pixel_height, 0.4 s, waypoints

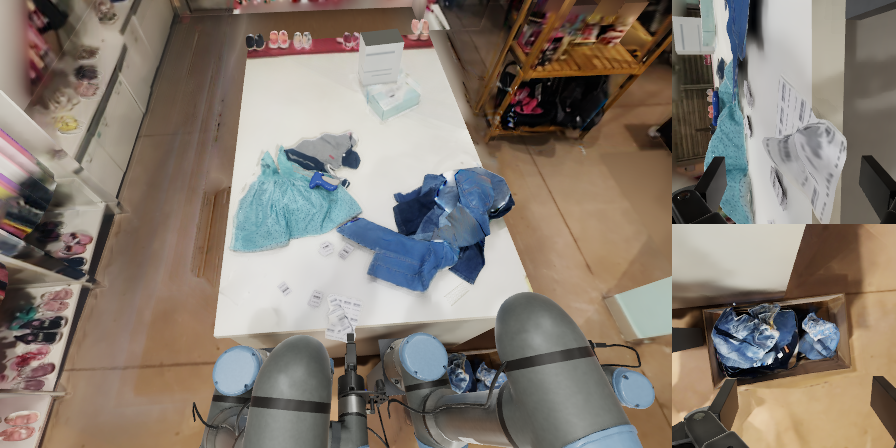R 648 1055 102, 5 97 22, 100 -5 -2, 87. L 40 1026 177, 1 35 94, 0 94 -35, 87. Camera 1069, 0 86 50, 100 0 0

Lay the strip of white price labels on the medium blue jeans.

R549369014500500500501 L350337014500500500500
